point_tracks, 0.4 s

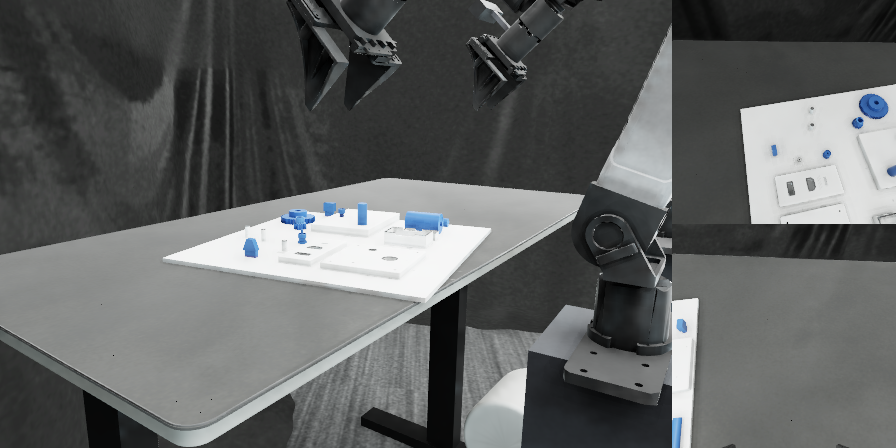R 290 -233 1049, -59 58 57, 58 -19 79, 73. L -3 -149 658, -59 55 59, 60 -17 78, 74. Camera 216, -1 -98 -21
0: (535.8, 56.8, 0.981)
1: (477.4, 103.9, 1.012)
2: (494.7, 103.1, 1.086)
10: (399.5, 24.6, 0.588)
11: (356.2, 100.6, 0.694)
12: (308.8, 100.4, 0.621)

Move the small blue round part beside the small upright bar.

10: (387.4, 43.5, 0.611)
11: (342.7, 119.5, 0.701)
12: (315.7, 120.3, 0.660)
